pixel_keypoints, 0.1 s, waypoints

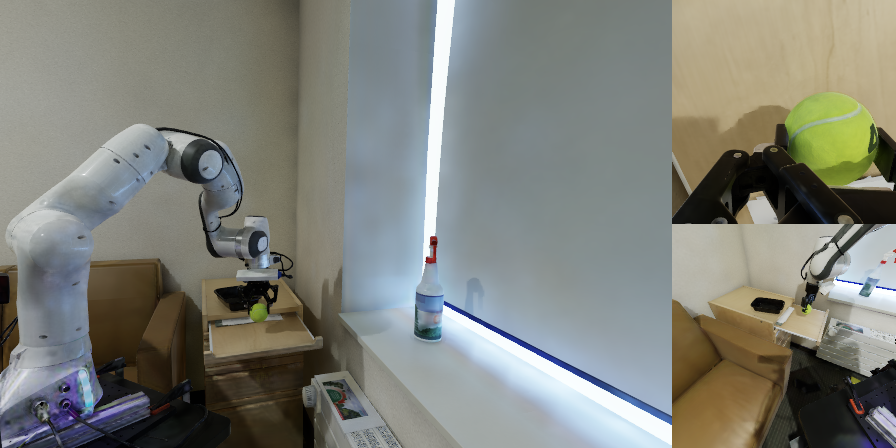R -275 314 1367, -1 99 16, -100 0 -7, 64. Camera 520, 1 -99 -12

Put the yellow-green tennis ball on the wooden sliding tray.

R421600495428647498417647499
